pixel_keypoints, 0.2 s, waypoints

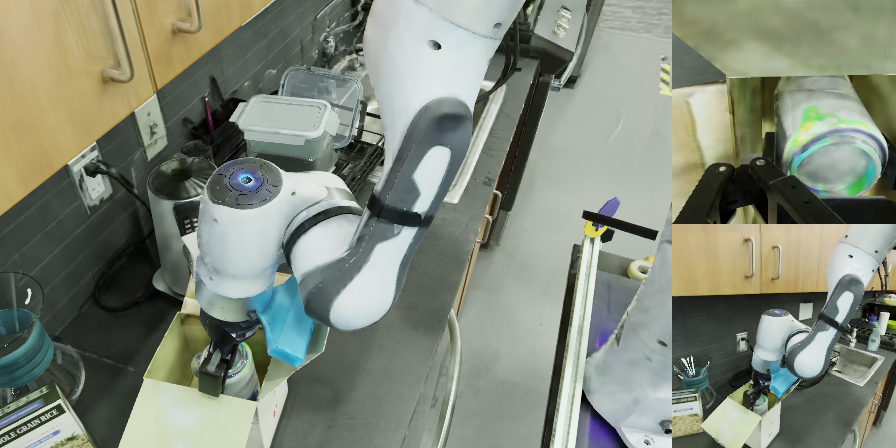R -150 195 764, -18 69 70, -23 67 -71, 72. Camera 801, 0 -72 -69

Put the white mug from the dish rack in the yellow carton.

R392642508396692489382740527
